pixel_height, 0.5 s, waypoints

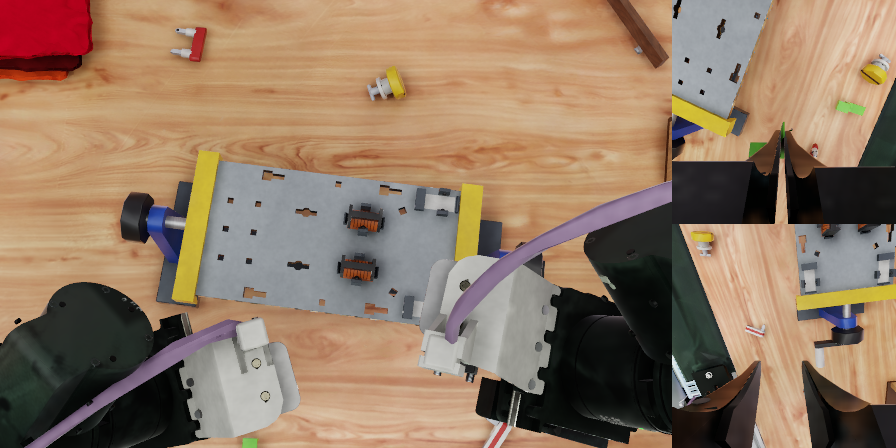R 129 510 27, -50 85 15, 24 -3 97, 33. L -107 582 26, 56 78 27, 27 13 -95, 2. Camera 755, 0 97 24, 100 0 0

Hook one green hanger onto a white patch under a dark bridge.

R524362243500499500499 L216363185510508493498
